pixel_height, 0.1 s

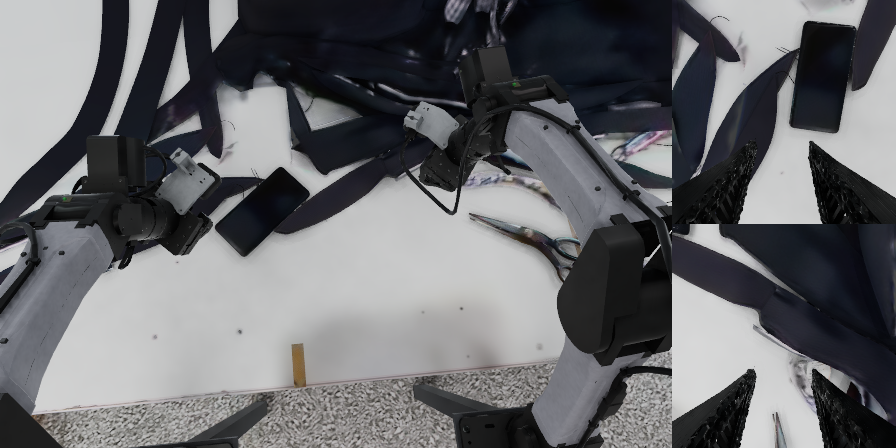R 172 683 312, -27 96 9, 53 6 85, 57. L -230 672 217, 20 93 32, 79 4 -61, 56. Camera 750, 0 96 29, 100 -1 0

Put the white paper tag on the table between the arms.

R438176062492498503501 L209218072495501496501
